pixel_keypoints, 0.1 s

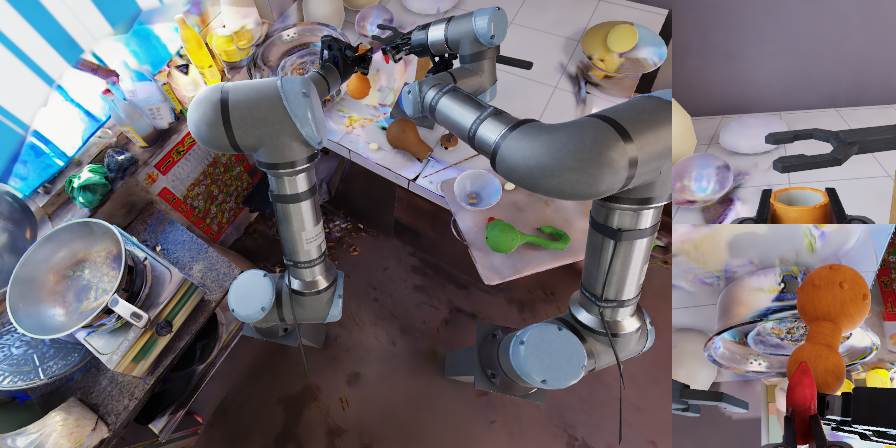R 143 -487 947, -61 -24 76, -63 72 -28, 11. L 84 -509 994, 60 -66 45, 80 52 -30, 34. Camera 973, -11 -41 -91

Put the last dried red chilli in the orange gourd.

R575217488544210475539214477 L504268500531243505526238495
